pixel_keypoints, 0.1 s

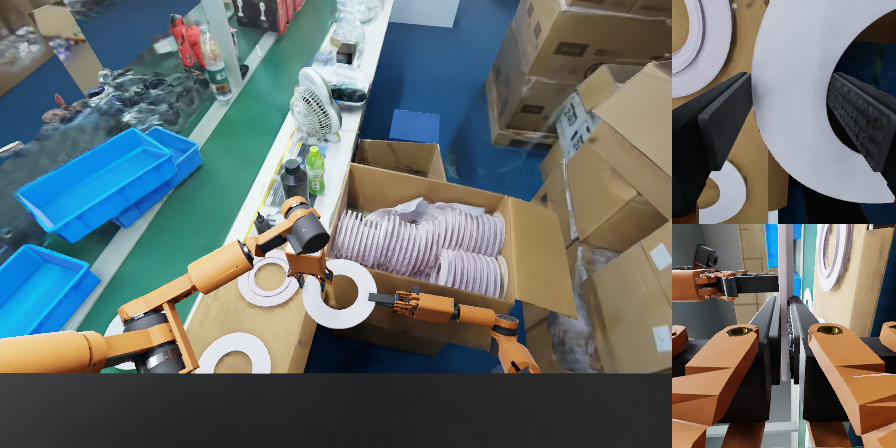R 99 194 833, -98 -13 15, 4 60 80, 4. L -63 164 855, 4 59 81, 98 14 -15, 49. Base. Camera 924, 0 -59 -81

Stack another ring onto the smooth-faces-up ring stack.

R585623500538606490538616509 L472558500481592504472590496 B500500500
